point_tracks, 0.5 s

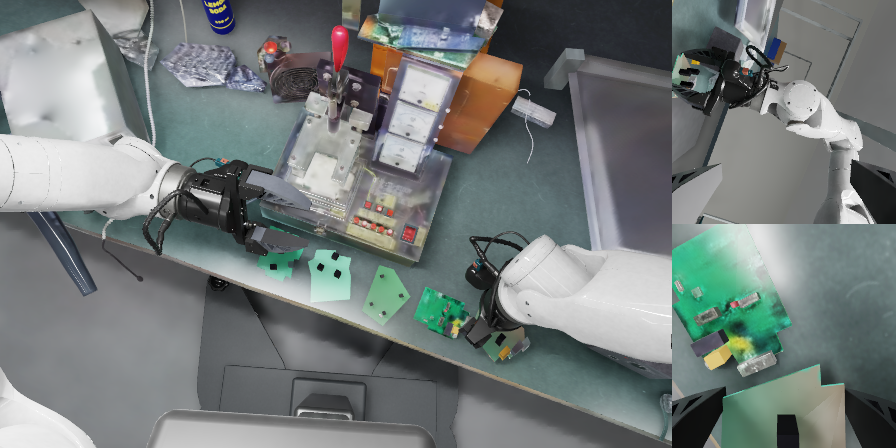R 258 164 831, -4 35 94, 75 -61 26, 69. L -47 0 659, 97 24 -10, 8 -62 -78, 89. Camera 884, 0 -29 -96
0: (514.6, 307.1, 0.719)
1: (469.9, 337.9, 0.819)
2: (504.8, 303.2, 0.843)
10: (217.5, 202.8, 0.670)
11: (302.1, 197.3, 0.616)
12: (300.3, 247.4, 0.701)

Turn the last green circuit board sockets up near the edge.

0: (514.6, 312.8, 0.725)
1: (477.0, 339.6, 0.830)
2: (506.0, 308.5, 0.846)
10: (215.9, 202.8, 0.671)
11: (300.5, 196.9, 0.617)
12: (298.8, 247.4, 0.702)
